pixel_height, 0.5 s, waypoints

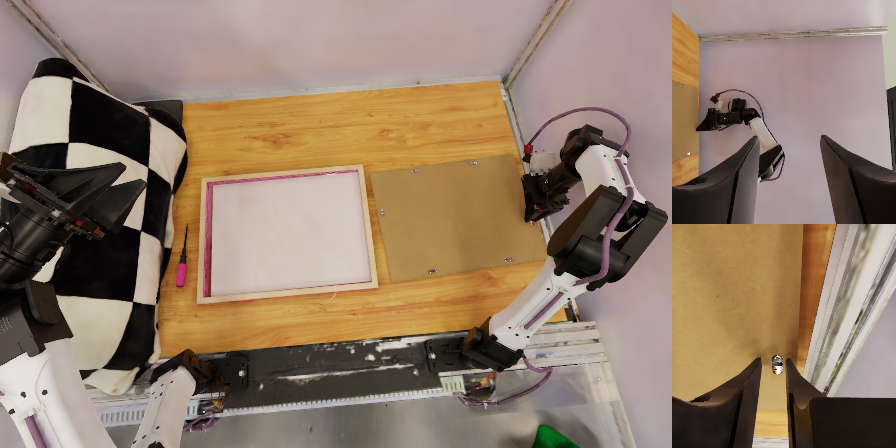R 496 829 297, -3 100 -3, 99 4 12, 17. L -285 403 200, 51 3 86, 3 -100 1, 44. Camera 844, -1 95 32, 100 1 0

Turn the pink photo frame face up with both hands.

R542210059502500497499 L123177442500500500501
